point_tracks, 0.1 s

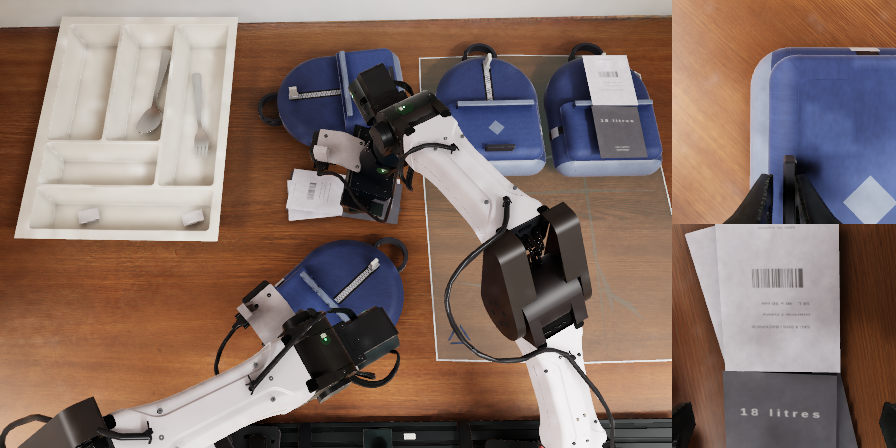R 31 -67 910, -32 28 91, 18 -92 34, 91. L -72 166 798, -28 0 96, 73 -65 22, 12. Camera 896, -2 -32 -95
0: (384.1, 154.6, 0.801)
1: (349.2, 214.0, 0.891)
2: (360.3, 153.4, 0.929)
10: (305.2, 357.7, 0.683)
11: (294.3, 331.2, 0.802)
12: (278.0, 346.5, 0.795)

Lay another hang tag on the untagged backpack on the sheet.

0: (382.7, 153.3, 0.792)
1: (348.6, 212.8, 0.884)
2: (358.9, 150.3, 0.919)
10: (304.9, 357.8, 0.683)
11: (291.4, 334.6, 0.800)
12: (280.9, 344.1, 0.796)
